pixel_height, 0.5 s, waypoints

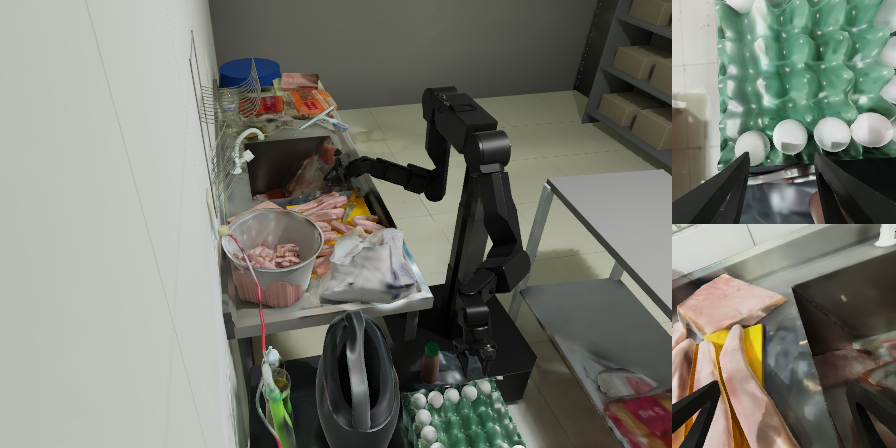R -37 1060 1763, -91 36 -20, -10 30 95, 99. L 384 1152 895, 6 88 -46, -99 0 -11, 51. Camera 1325, 0 59 81, 100 0 0

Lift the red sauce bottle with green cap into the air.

R327182265500500500501 L483352178464549507519
